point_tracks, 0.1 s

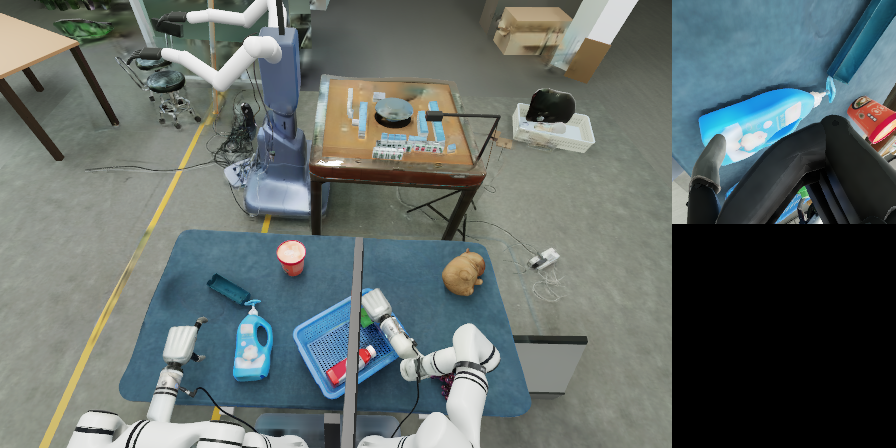R 115 311 1246, -18 42 89, -48 -83 29, 11, tips 4 97 116, -12 108 151, -15 76 85, -31 80 76, -49 80 72. L -420 365 1092, 36 18 92, 1 -98 20, 96, tips 7 64 141, 20 153 141, 24 82 98, 35 81 74, 51 81 66. Camera 1266, 3 -62 -79
0: (377.3, 302.7, 1.139)
1: (370.0, 313.7, 1.241)
2: (365.7, 306.0, 1.251)
3: (0.004, 0.097, 0.116)
4: (-0.012, 0.108, 0.151)
5: (-0.015, 0.076, 0.085)
6: (-0.031, 0.080, 0.076)
7: (-0.049, 0.080, 0.072)
10: (173.9, 344.1, 0.982)
11: (205.2, 320.1, 1.104)
12: (202.2, 358.3, 1.081)
13: (0.007, 0.064, 0.141)
14: (0.020, 0.153, 0.141)
15: (0.024, 0.082, 0.098)
16: (0.035, 0.081, 0.074)
17: (0.051, 0.081, 0.066)

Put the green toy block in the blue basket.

0: (375.9, 303.5, 1.150)
1: (368.0, 312.8, 1.254)
2: (365.2, 307.9, 1.260)
